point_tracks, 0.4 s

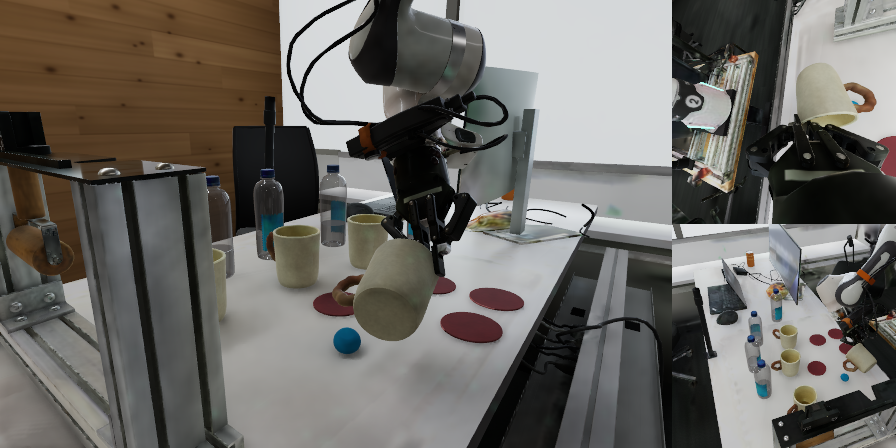R 124 55 492, 2 90 -43, -79 28 54, 11. Camera 303, 0 -97 -25
0: (422.7, 185.8, 0.544)
1: (445.0, 264.1, 0.484)
2: (422.5, 269.3, 0.501)

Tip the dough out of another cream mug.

0: (408.5, 250.0, 0.561)
1: (411.2, 304.6, 0.456)
2: (395.0, 307.3, 0.464)
